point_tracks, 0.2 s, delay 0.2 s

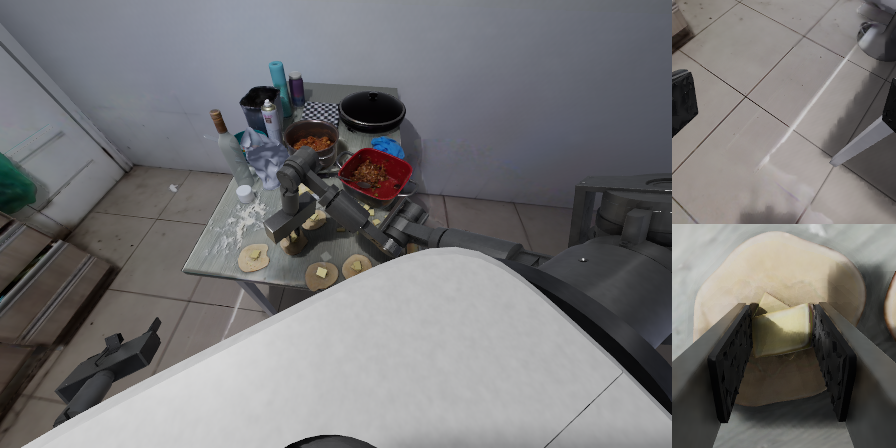R -152 42 807, -13 47 87, 68 -59 43, 30. L -586 318 678, -34 -18 92, 89 -37 26, 94. Base. Head -27 55. Camera 715, 0 -57 -82
0: (291.6, 219.2, 0.702)
1: (287.4, 240.3, 0.796)
2: (298.2, 231.6, 0.818)
10: (116.6, 360.6, 0.567)
11: (159.4, 321.8, 0.693)
12: (116.6, 340.8, 0.663)
base: (0.000, 0.000, 0.000)
head: (-0.477, 0.957)

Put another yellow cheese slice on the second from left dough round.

0: (292.0, 219.8, 0.707)
1: (287.0, 241.8, 0.799)
2: (300.1, 231.1, 0.824)
10: (116.7, 360.7, 0.567)
11: (159.4, 321.8, 0.693)
12: (116.7, 340.8, 0.663)
